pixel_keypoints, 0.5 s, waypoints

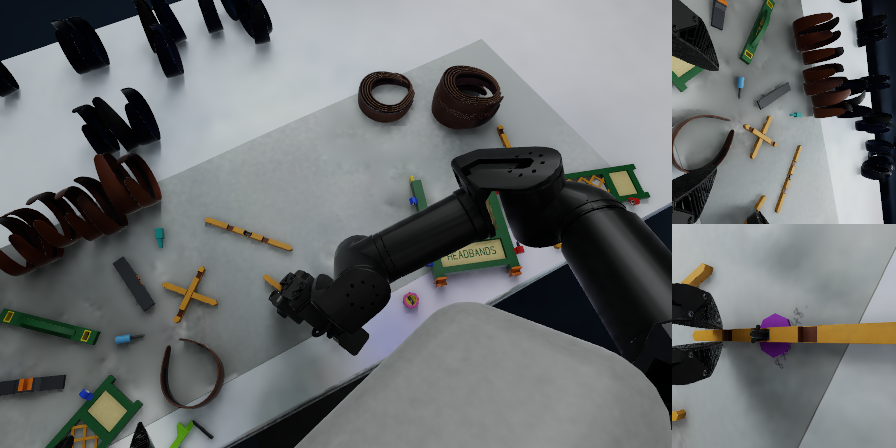R -119 136 860, -37 3 93, -60 76 -27, 12. L -328 290 580, -14 -52 84, 98 -17 6, 92. Camera 872, 0 -38 -93

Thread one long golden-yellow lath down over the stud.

R460607498450586499444596503
